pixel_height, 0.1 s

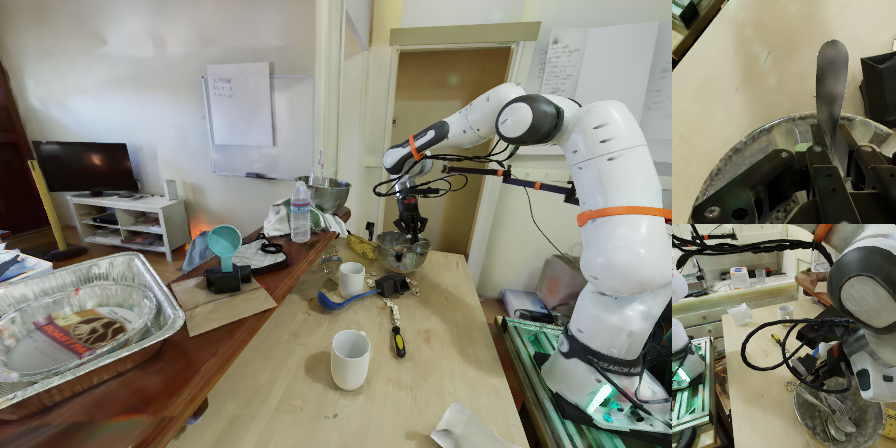R 298 382 892, 14 82 -55, -97 0 -24, 15. Camera 529, 1 34 94, 100 -4 0

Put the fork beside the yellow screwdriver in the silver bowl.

R412247121500501500486
